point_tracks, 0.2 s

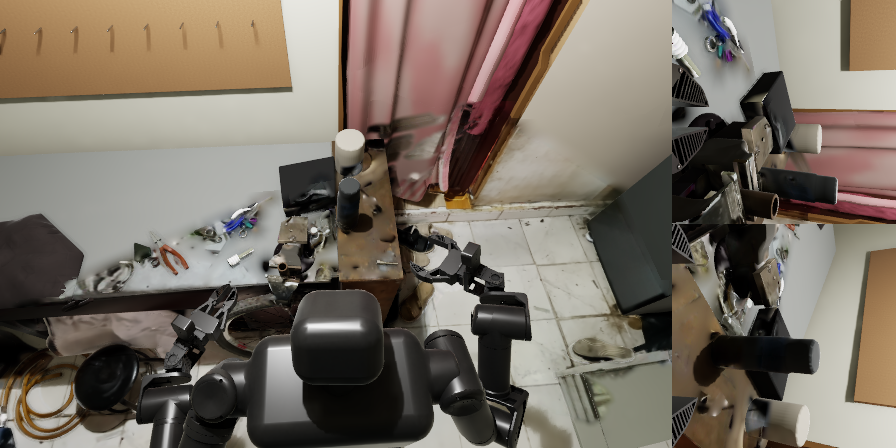R 228 72 1051, -75 -37 56, 62 -69 38, 94. L -309 195 1067, 41 -70 59, 91 36 -21, 17. Camera 1175, 0 -49 -87
0: (453.6, 267.1, 0.984)
1: (404.2, 263.5, 1.030)
2: (425.6, 235.2, 1.073)
10: (205.1, 326.0, 0.996)
11: (235.9, 293.1, 1.063)
12: (225.2, 288.2, 1.071)

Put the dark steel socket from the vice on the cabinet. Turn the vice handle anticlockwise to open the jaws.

0: (448.5, 266.1, 0.985)
1: (399.2, 264.3, 1.027)
2: (419.4, 235.0, 1.072)
10: (206.2, 328.6, 1.001)
11: (236.5, 295.8, 1.067)
12: (227.7, 291.4, 1.074)
